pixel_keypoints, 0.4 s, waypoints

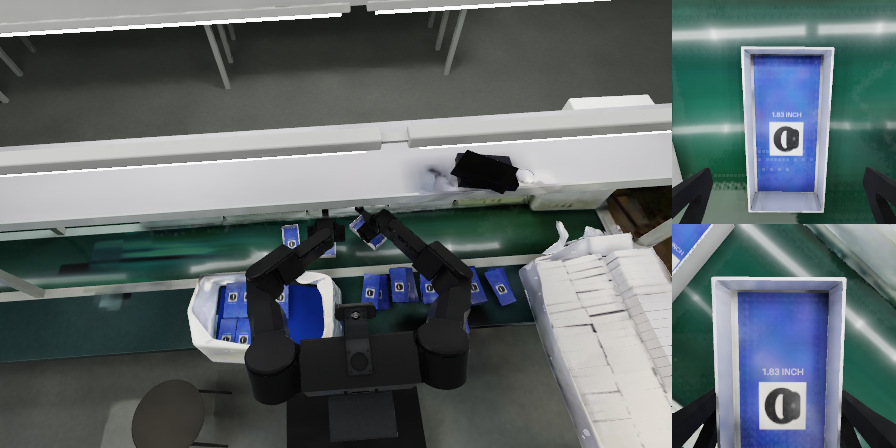R 129 31 1457, -20 27 94, 73 -60 33, 69. L -37 56 1468, 1 29 96, 100 -5 1, 99. Camera 1374, -2 -49 -87

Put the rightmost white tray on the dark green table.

R557531451540556449547532453 L490511503507523501477525503
